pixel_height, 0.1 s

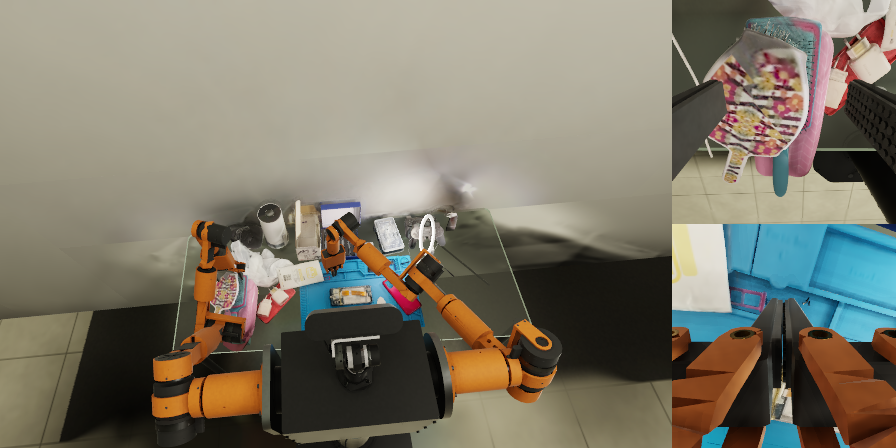R -47 1394 661, -2 100 4, 94 1 35, 1. L -405 1234 570, 2 100 -1, 100 -2 7, 73. Camera 1440, -2 84 54, 100 3 0

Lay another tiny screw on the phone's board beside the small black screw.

R334273047501500500499 L231278206
